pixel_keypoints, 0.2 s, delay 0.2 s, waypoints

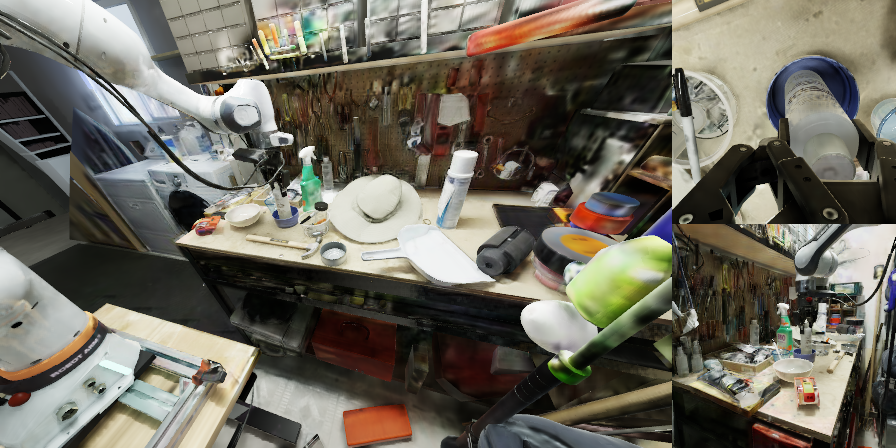R -214 -118 748, 8 83 55, -79 -29 55, 50. Camera 449, -8 -82 -57

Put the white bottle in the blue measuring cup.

R437409511447456529442454498
